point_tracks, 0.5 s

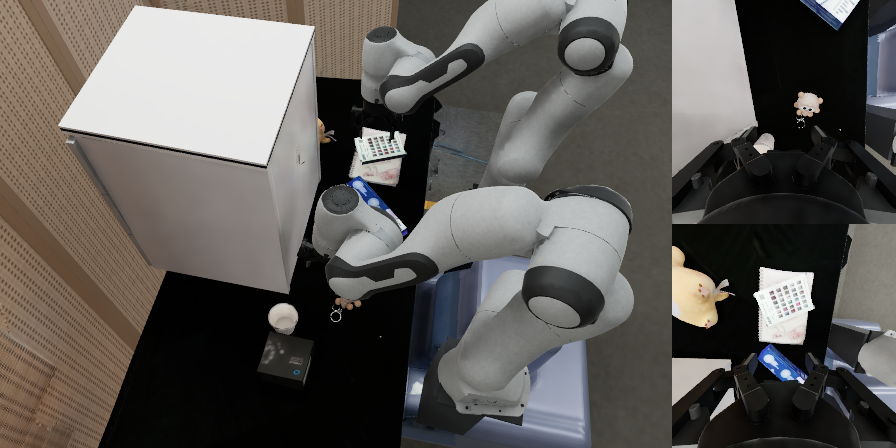R 112 -248 1483, 2 58 82, 99 11 -10, 75. L -22 108 1272, -9 47 88, 95 31 -7, 85. Camera 1317, 0 -52 -85
0: (377.7, 103.1, 1.385)
1: (359.0, 134.2, 1.488)
2: (392.7, 137.2, 1.478)
10: (331.0, 247.3, 1.166)
11: (347.5, 275.8, 1.268)
12: (306.3, 261.9, 1.275)

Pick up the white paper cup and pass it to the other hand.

0: (374.7, 100.0, 1.370)
1: (355.2, 128.7, 1.477)
2: (389.0, 133.6, 1.467)
10: (324.0, 288.4, 1.128)
11: (344.7, 311.9, 1.231)
12: (303.0, 296.0, 1.244)
